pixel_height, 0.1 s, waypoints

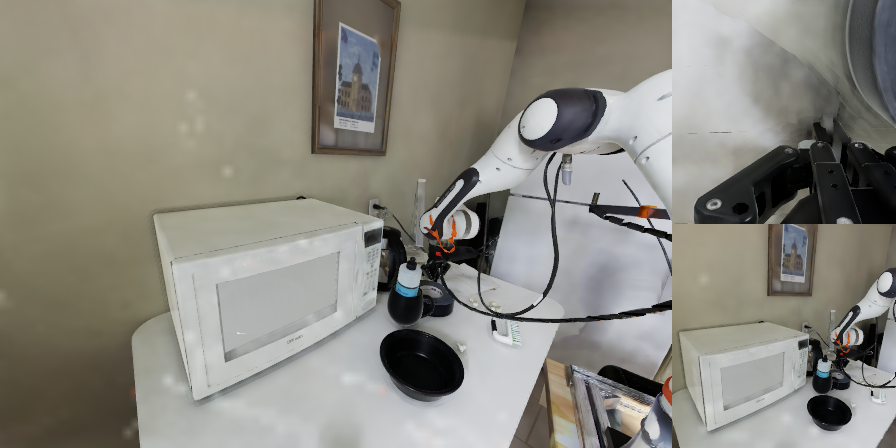R 397 479 840, 0 100 0, -93 0 -37, 8. Camera 495, 1 29 96, 100 -4 0

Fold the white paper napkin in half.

R432284015500501500492
